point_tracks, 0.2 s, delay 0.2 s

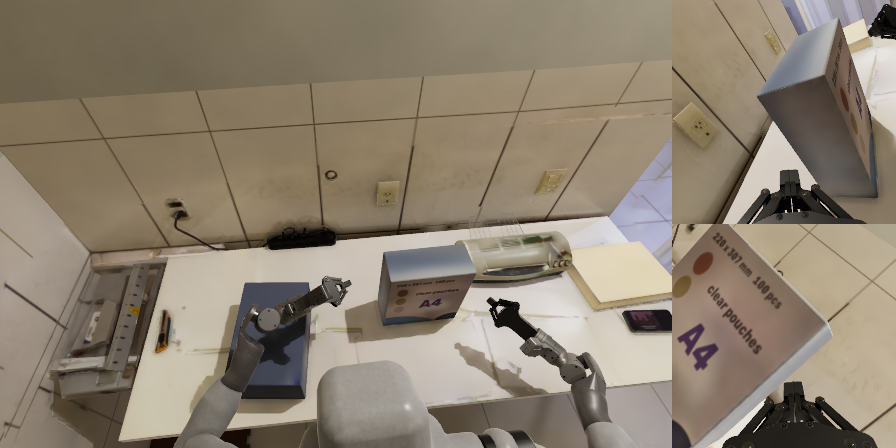R 444 220 1006, -69 -63 34, 53 -77 -35, 0. L 37 173 1014, 85 -31 42, 43 88 -22, 0. Camera 1129, -3 -66 -75
0: (526.3, 330.9, 0.965)
1: (487.4, 302.7, 1.009)
2: (492.1, 297.8, 1.002)
10: (312.2, 300.1, 0.964)
11: (350.0, 286.5, 1.012)
12: (347.0, 280.3, 1.016)

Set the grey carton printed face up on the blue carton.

0: (525.0, 320.0, 0.973)
1: (484.9, 294.5, 1.020)
2: (489.2, 289.4, 1.013)
10: (318.6, 297.3, 0.971)
11: (355.8, 284.5, 1.019)
12: (353.0, 278.2, 1.023)
